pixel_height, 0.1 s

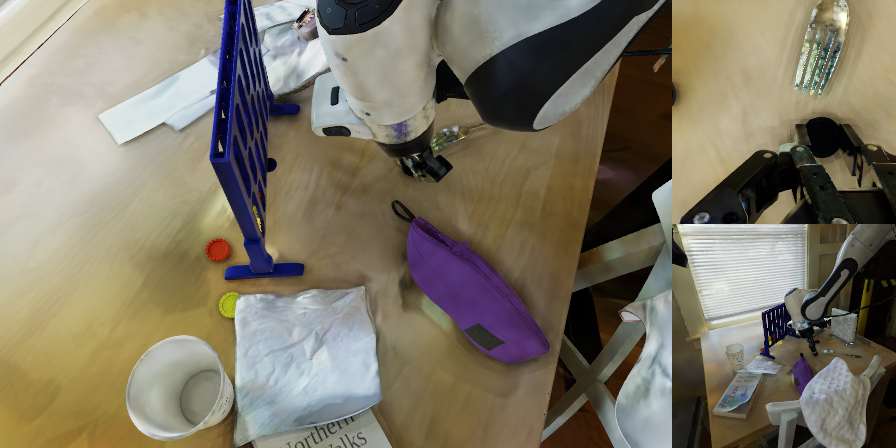R 107 517 356, 26 94 22, 65 0 -76, 29. Camera 531, 0 89 45, 100 0 0

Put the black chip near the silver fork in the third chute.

R414162015500501500472
